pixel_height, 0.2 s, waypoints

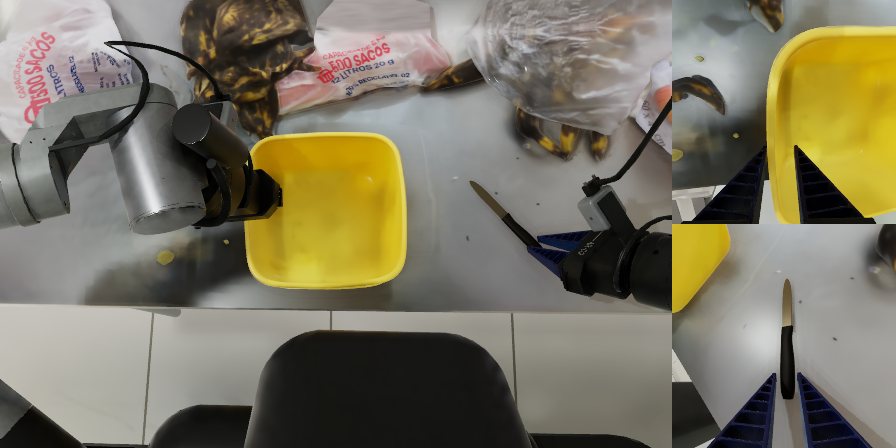R 261 845 151, -61 71 36, 72 30 63, 23. L -129 774 183, 16 98 10, 98 -17 4, 29. Camera 861, -3 98 21, 100 3 0

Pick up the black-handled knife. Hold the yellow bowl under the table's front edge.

R538245015500500500499 L255213084500500500483
